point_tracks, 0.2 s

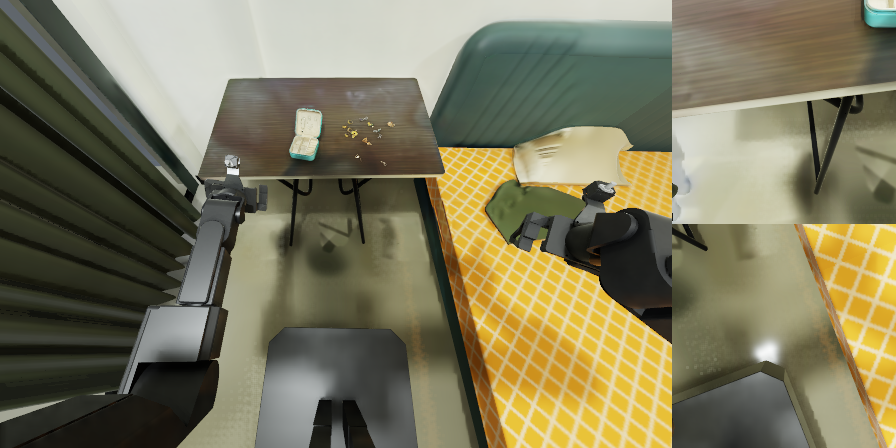R 404 46 449, 12 17 98, 92 35 -17, 99. L -256 -101 634, -11 -46 88, 98 8 16, 99. Base. Camera 643, 2 -48 -88
0: (605.2, 241.6, 0.332)
1: (509.9, 236.6, 0.459)
2: (575.2, 259.1, 0.439)
10: (230.6, 204.5, 0.528)
11: (265.7, 189.9, 0.643)
12: (220.6, 185.2, 0.624)
base: (0.000, 0.000, 0.000)

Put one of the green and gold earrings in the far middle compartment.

0: (605.2, 241.6, 0.331)
1: (510.0, 236.6, 0.459)
2: (575.1, 259.1, 0.439)
10: (230.5, 204.5, 0.528)
11: (265.6, 190.0, 0.643)
12: (220.6, 185.2, 0.624)
base: (0.010, 0.002, 0.007)
